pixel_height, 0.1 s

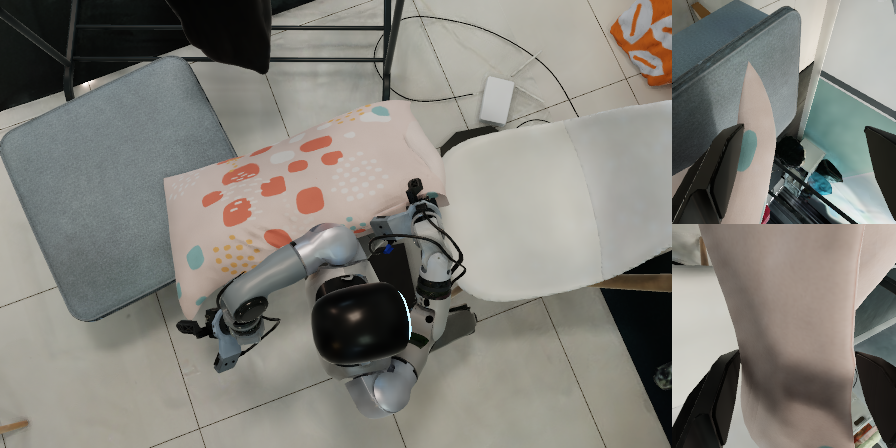R 176 1152 245, 4 82 58, -35 -53 77, 72. L -314 1245 -14, -80 59 4, -58 -77 -25, 77. Camera 1878, 0 99 16, 100 0 0

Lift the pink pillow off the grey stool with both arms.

R420197727500500500464 L197324620494503498501
